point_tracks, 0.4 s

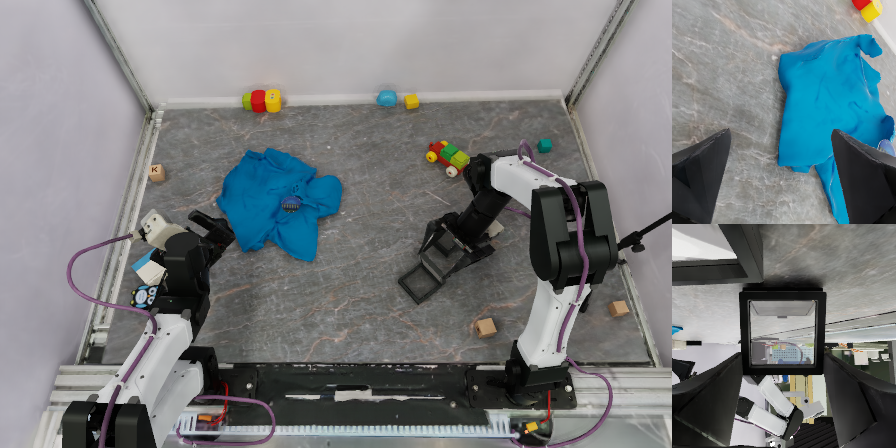R 210 79 961, -40 72 57, 60 67 -43, 68. L -271 24 973, -24 -58 78, 71 -65 -26, 85. Camera 945, -4 -50 -87
0: (469.1, 220.0, 0.893)
1: (422.2, 247.3, 0.980)
2: (451.9, 277.2, 0.942)
10: (208.7, 272.7, 0.879)
11: (223.5, 218.8, 0.959)
12: (191.4, 251.1, 0.987)

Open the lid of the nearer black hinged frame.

0: (469.2, 219.6, 0.894)
1: (423.6, 248.1, 0.979)
2: (450.2, 275.0, 0.945)
10: (208.7, 272.7, 0.879)
11: (223.5, 218.8, 0.959)
12: (191.4, 251.0, 0.986)
